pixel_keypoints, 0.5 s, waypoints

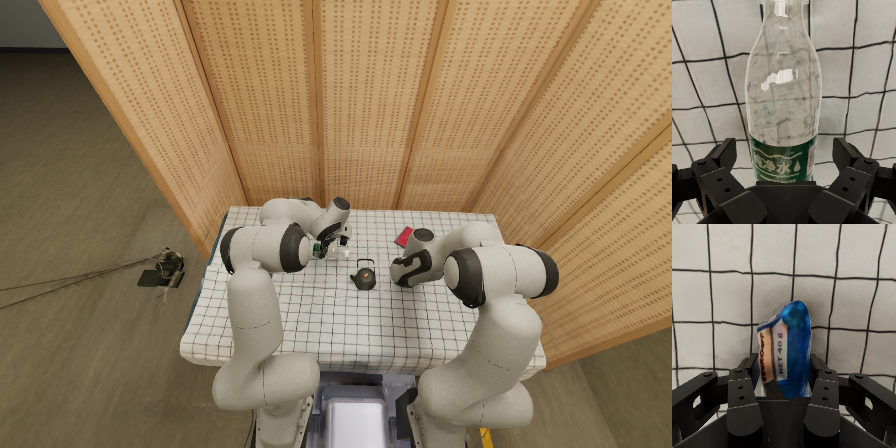R 299 239 1245, 0 62 78, -2 78 -62, 42. L -65 112 1314, -27 57 78, -12 78 -62, 85. Camera 1153, 0 -62 -79

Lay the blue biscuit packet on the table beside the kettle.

R575563506567570510570597500 L492519512485548521487531502
